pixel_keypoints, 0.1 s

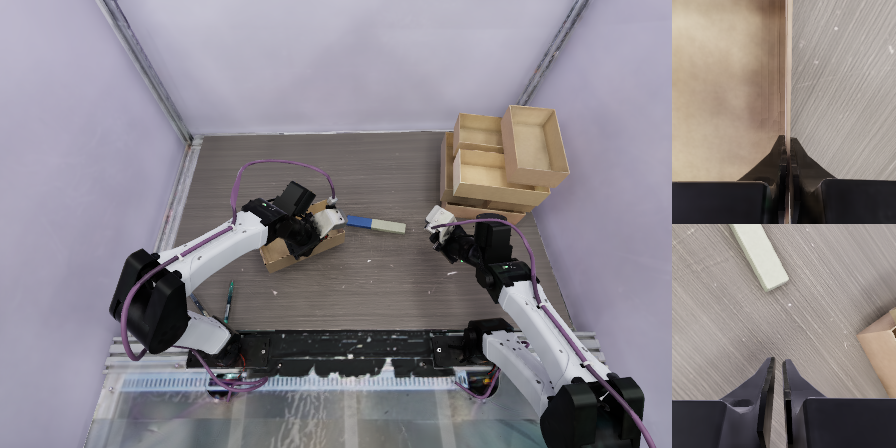R 257 38 831, -49 -31 81, 61 -79 6, 8. L -72 71 842, 42 29 86, 42 78 -47, 3. Camera 856, -3 -49 -87

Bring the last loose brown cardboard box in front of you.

R622564549577552527580541526 L470545485497569479495561475
